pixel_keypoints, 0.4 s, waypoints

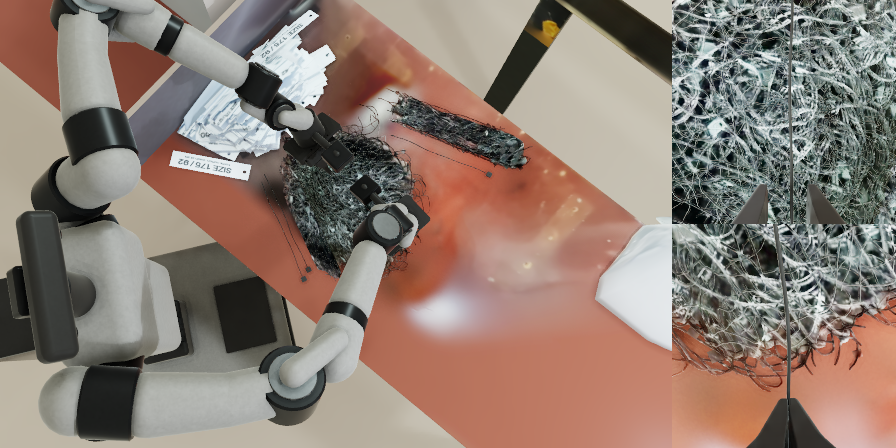R 112 18 1273, 0 18 98, 74 -66 12, 0. L -11 -112 1285, 39 56 74, -73 67 -12, 15. Camera 1368, 0 -18 -98

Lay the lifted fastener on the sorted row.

R564497500555518500560509500 L472364512493430512501419511
